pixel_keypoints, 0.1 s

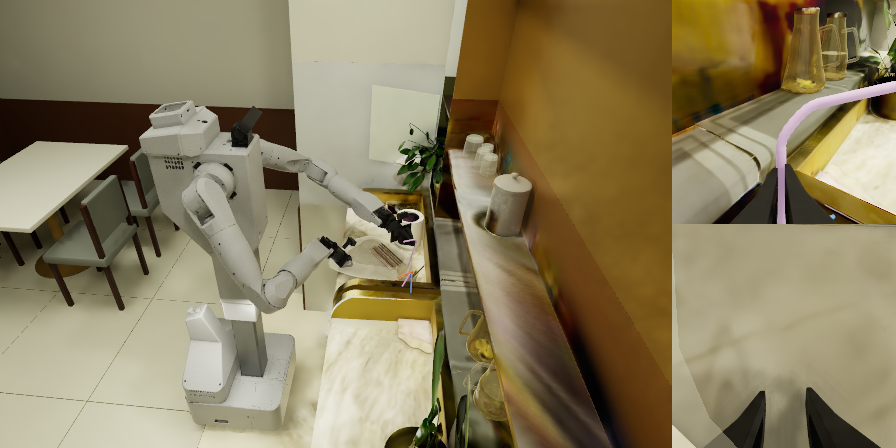R 63 188 2097, 56 43 71, 52 48 -70, 25. L 317 81 1800, 49 49 -72, -87 28 -40, 5. Base. Camera 1355, 0 -83 -56

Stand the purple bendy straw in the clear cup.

R499544500 L558521511573544512575542509 B500500500
